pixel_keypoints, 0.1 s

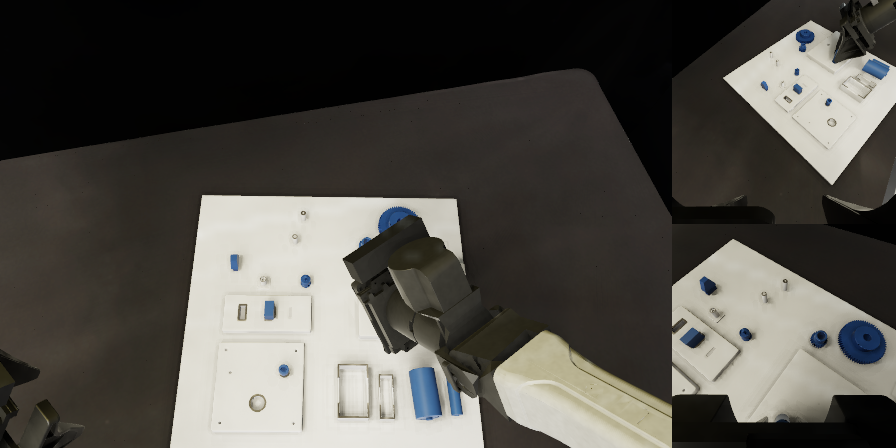R 64 119 731, -40 -14 90, 81 -52 28, 27. L -279 177 548, 49 -14 86, 71 63 -31, 74. Camera 744, 3 -46 -89

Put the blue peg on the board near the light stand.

R601684500537651501562623500 L107860500
